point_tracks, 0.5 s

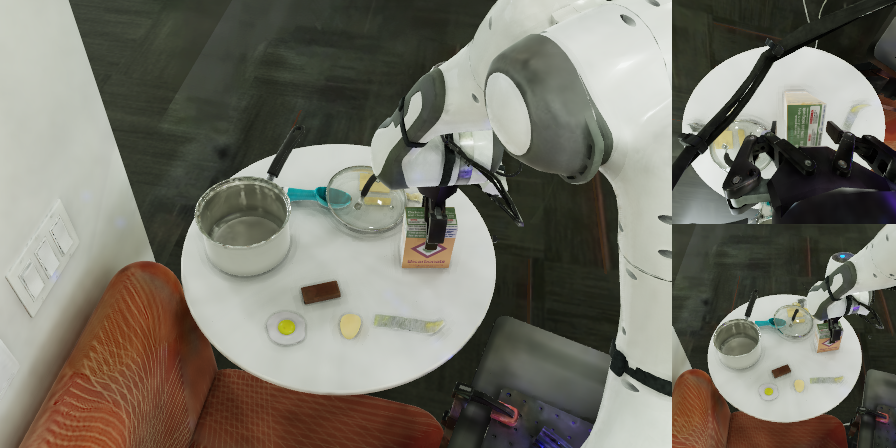R 169 9 1163, 0 66 75, -1 75 -66, 86. Camera 970, 0 -66 -75
0: (437.1, 182.4, 1.073)
1: (426.9, 207.8, 1.198)
2: (431.7, 251.9, 1.128)

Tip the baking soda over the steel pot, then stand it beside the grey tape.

0: (436.9, 182.0, 1.075)
1: (427.9, 221.3, 1.177)
2: (429.7, 236.2, 1.153)
